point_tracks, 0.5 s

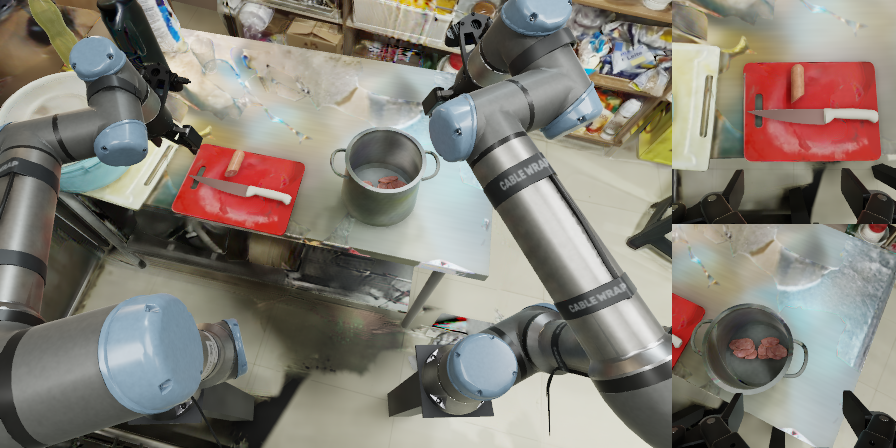R 232 -222 821, -8 17 98, 97 -20 12, 88. L -359 -175 932, 4 27 96, 97 21 -10, 85. Camera 1022, 1 -46 -89
0: (476.8, 83.0, 0.703)
1: (426.3, 118.1, 0.814)
2: (476.7, 109.0, 0.827)
10: (153.3, 120.4, 0.817)
11: (199.9, 151.7, 0.927)
12: (156.9, 142.8, 0.938)

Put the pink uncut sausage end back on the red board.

0: (476.9, 83.0, 0.703)
1: (426.4, 118.1, 0.814)
2: (476.7, 109.0, 0.827)
10: (143.1, 120.1, 0.787)
11: (193.2, 151.5, 0.898)
12: (147.7, 141.9, 0.908)
